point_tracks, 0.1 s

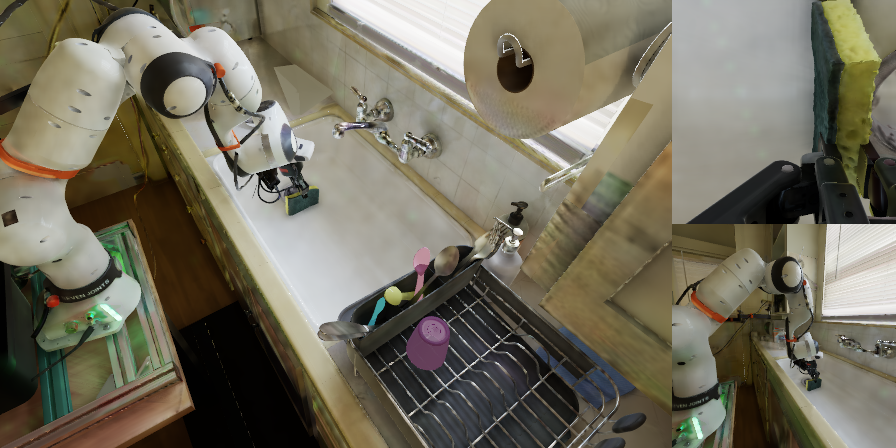R -106 -99 1254, 24 61 76, -51 -59 63, 14. Camera 934, 0 -65 -76
0: (291.5, 167.4, 1.163)
1: (305.9, 196.5, 1.243)
2: (301.2, 191.0, 1.264)

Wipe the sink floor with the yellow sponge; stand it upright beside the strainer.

0: (303.3, 177.2, 1.140)
1: (315.1, 205.9, 1.223)
2: (312.2, 202.5, 1.236)
